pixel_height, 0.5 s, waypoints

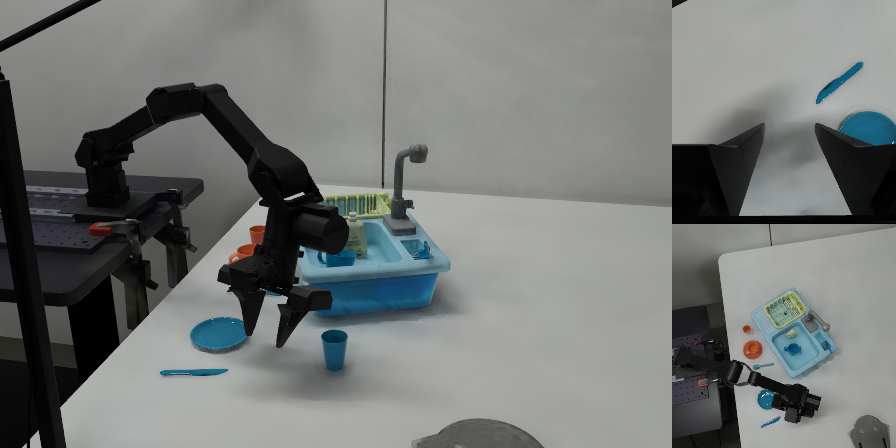R -109 525 873, -19 93 -31, -80 3 59, 58. Camera 590, 0 37 93, 100 0 0

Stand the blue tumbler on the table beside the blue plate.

R319316086491428505499
